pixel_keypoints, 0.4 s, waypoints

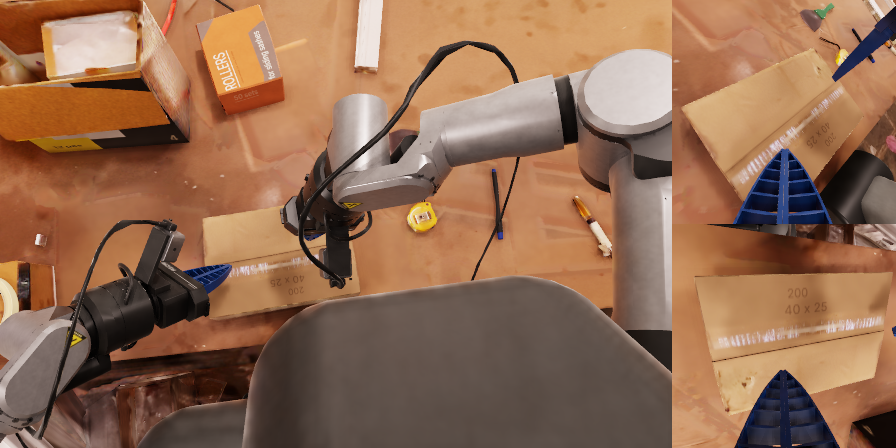R -43 16 805, -25 36 90, -96 7 -29, 0. L -184 78 788, 62 -24 75, 78 34 -53, 0. Camera 906, 0 -24 -97

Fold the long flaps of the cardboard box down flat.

R490467484479509487468511487 L322610489392574491384566491
